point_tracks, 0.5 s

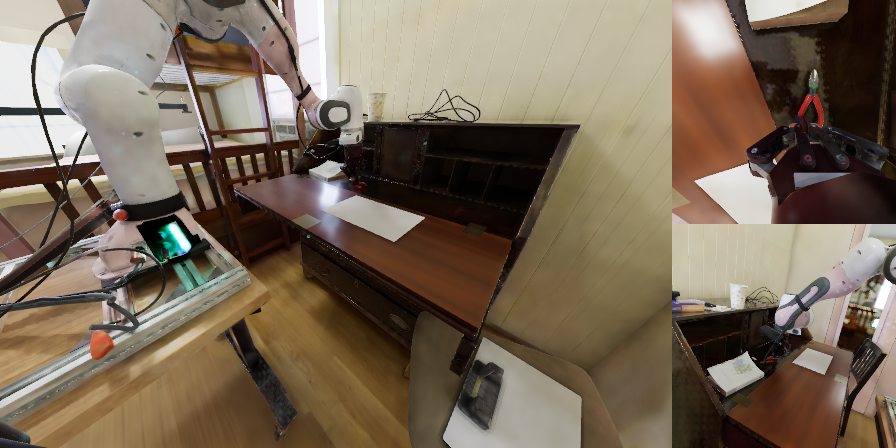R 85 -183 862, 10 85 52, 88 -32 35, 8. Camera 290, -2 -87 -49
0: (354.0, 153.8, 0.799)
1: (352.8, 182.9, 0.857)
2: (358.1, 181.3, 0.867)

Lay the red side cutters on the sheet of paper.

0: (356.6, 153.6, 0.665)
1: (355.1, 188.0, 0.723)
2: (359.7, 186.7, 0.731)
